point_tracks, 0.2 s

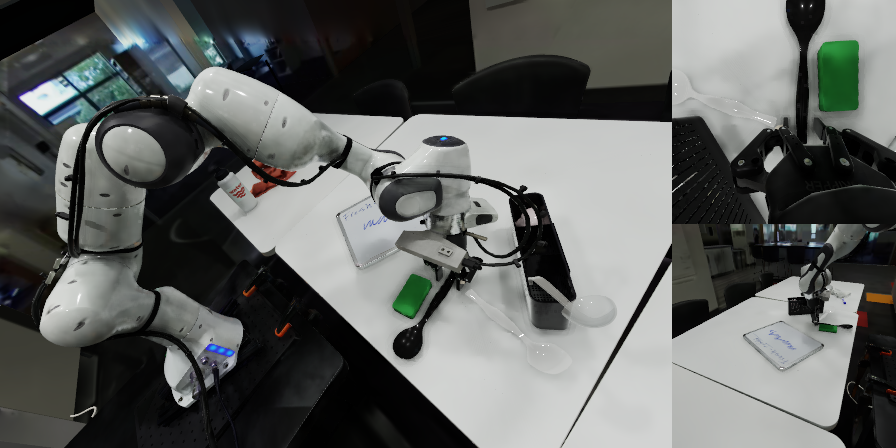R 272 136 645, 25 82 52, -65 -26 71, 48. Camera 620, -42 -66 -63
0: (447.9, 241.5, 0.583)
1: (463.5, 286.8, 0.621)
2: (436.4, 275.2, 0.670)

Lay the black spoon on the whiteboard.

0: (447.9, 241.5, 0.583)
1: (463.6, 286.8, 0.621)
2: (436.4, 275.1, 0.670)
